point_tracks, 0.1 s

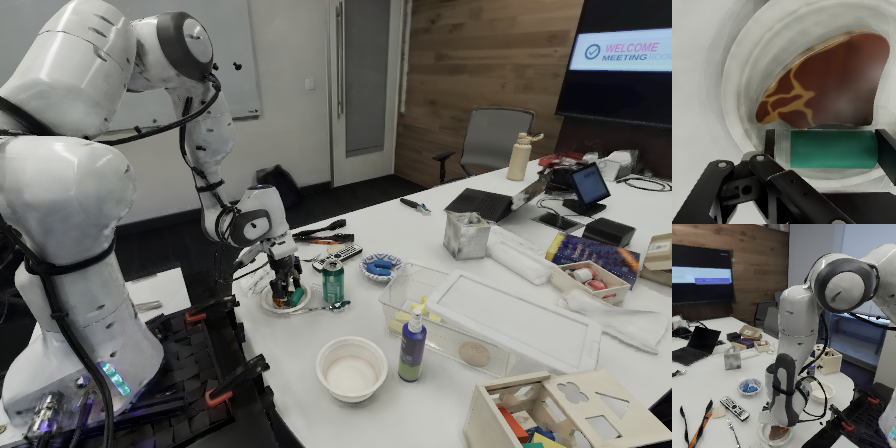R -128 215 966, 18 91 38, 31 -42 85, 72. Camera 652, -2 -89 -46
0: (282.9, 261.8, 0.921)
1: (286.0, 306.7, 0.927)
2: (299.1, 287.6, 1.005)

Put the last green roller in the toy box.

0: (284.0, 261.0, 0.922)
1: (287.7, 305.5, 0.931)
2: (300.5, 286.2, 1.009)
